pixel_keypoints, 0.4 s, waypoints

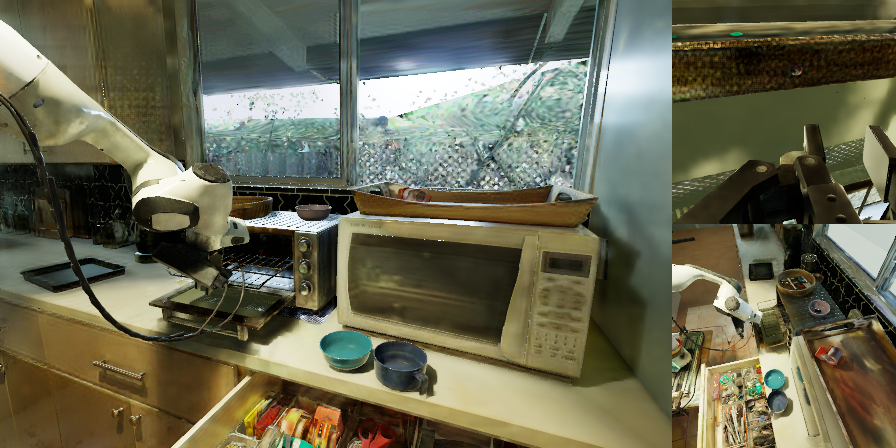R -334 159 832, -28 76 59, -90 -42 11, 28. Camera 433, 0 -98 -18

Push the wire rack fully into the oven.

R385540554394584570378574566
